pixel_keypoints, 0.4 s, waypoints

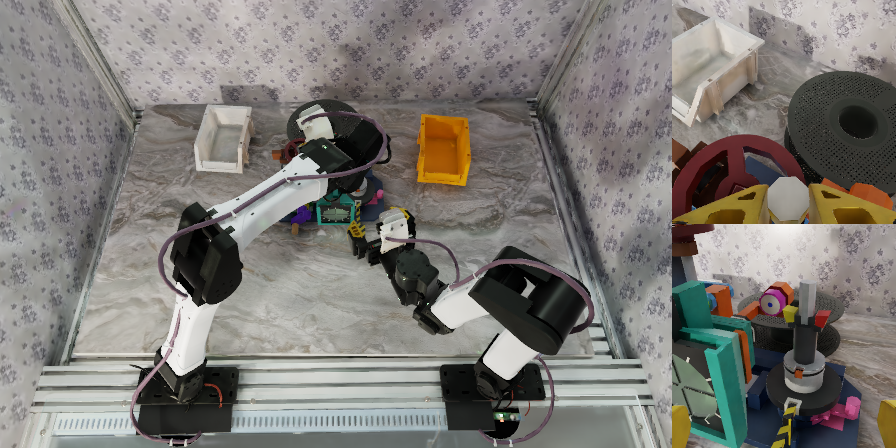R 80 -9 929, -36 -77 53, 93 -33 15, 79. L -53 -164 923, -40 -45 80, 86 -48 16, 14. Camera 947, -1 -49 -87

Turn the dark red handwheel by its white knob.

R563564500515506499561481500 L482415494464383493453391493
